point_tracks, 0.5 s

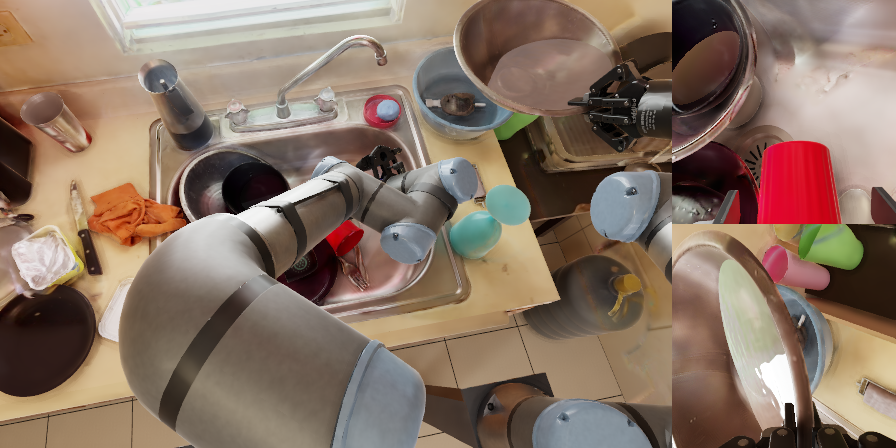R 393 -191 611, -32 -32 89, 32 85 42, 11. L 20 -36 864, -58 12 80, 73 -36 58, 88. Camera 895, 0 -37 -93
0: (659.3, 109.2, 0.504)
1: (578.6, 96.1, 0.605)
2: (579.5, 114.8, 0.618)
10: (380.5, 199.2, 0.767)
11: (361.1, 200.5, 0.895)
12: (327.4, 216.3, 0.833)

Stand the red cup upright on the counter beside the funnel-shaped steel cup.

0: (659.4, 109.1, 0.504)
1: (578.9, 99.3, 0.607)
2: (579.5, 111.5, 0.615)
10: (368.7, 217.8, 0.815)
11: (351.9, 216.6, 0.943)
12: (319.4, 232.7, 0.880)
